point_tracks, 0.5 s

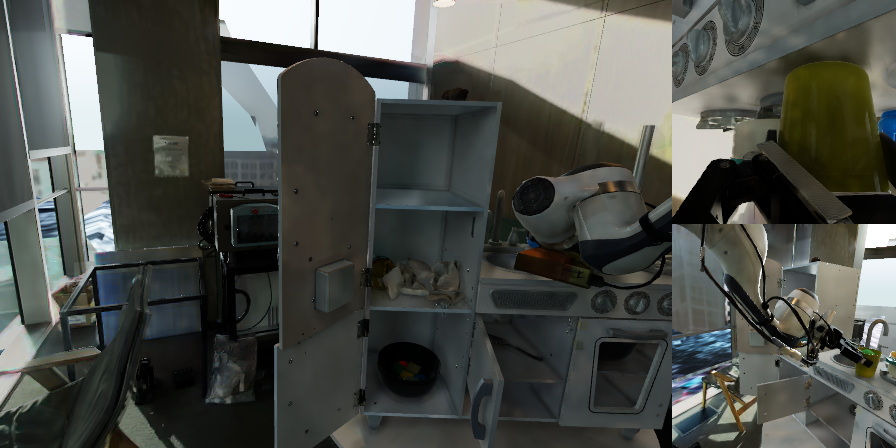R 559 67 836, 67 33 67, -64 -20 74, 72. Camera 293, 3 -97 -23
0: (564.2, 237.4, 0.756)
1: (600.4, 258.4, 0.802)
2: (555.2, 248.1, 0.870)

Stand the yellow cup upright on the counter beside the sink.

0: (564.3, 237.5, 0.756)
1: (604.5, 259.3, 0.797)
2: (551.1, 247.2, 0.877)
